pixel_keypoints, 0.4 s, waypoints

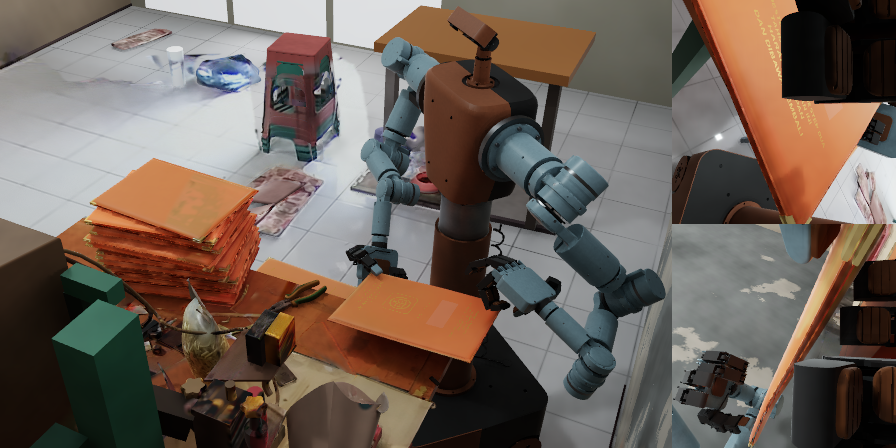R 114 146 1854, 33 -3 -94, -26 -96 -6, 22, tips -73 -78 104, -75 -114 113, -48 -114 105, -14 -82 62, 5 -92 54. L 371 170 1690, -30 68 67, -80 -56 20, 114, tips -79 57 118, -104 184 107, -79 196 104, -12 82 61, 8 92 53. Camera 1221, 0 -83 -56

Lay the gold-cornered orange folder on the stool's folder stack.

R506542552521548554519537555t500500500i500500500r500500499l500500499 L686560500636585500687637500i500499500m500499500r500500500l500500500
